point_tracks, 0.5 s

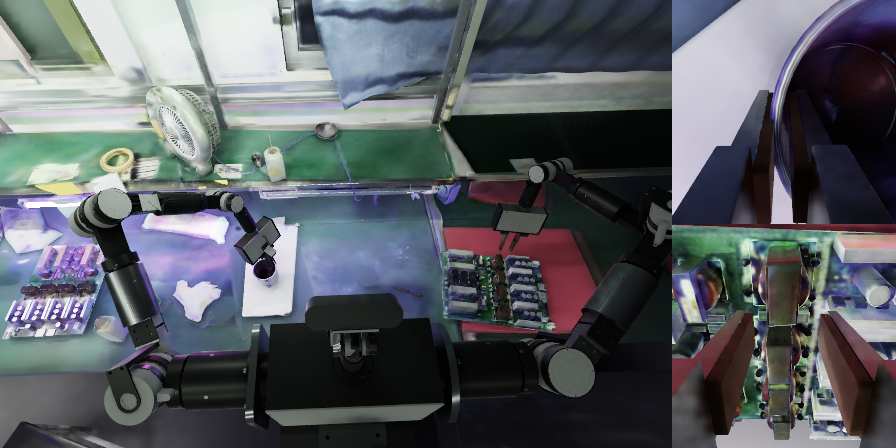R 578 77 1273, -3 76 64, 99 10 -8, 27. L -223 136 1315, 26 67 69, -58 68 -44, 5. Camera 1245, -1 -55 -83
0: (518.4, 219.5, 1.195)
1: (499.3, 246.0, 1.275)
2: (513.5, 247.5, 1.271)
10: (258.5, 240.8, 1.232)
11: (270.0, 265.4, 1.309)
12: (274.6, 260.3, 1.320)

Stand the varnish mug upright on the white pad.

0: (518.5, 219.5, 1.195)
1: (499.5, 246.0, 1.275)
2: (513.3, 247.5, 1.271)
10: (258.6, 241.6, 1.236)
11: (268.2, 268.1, 1.309)
12: (276.5, 259.0, 1.329)
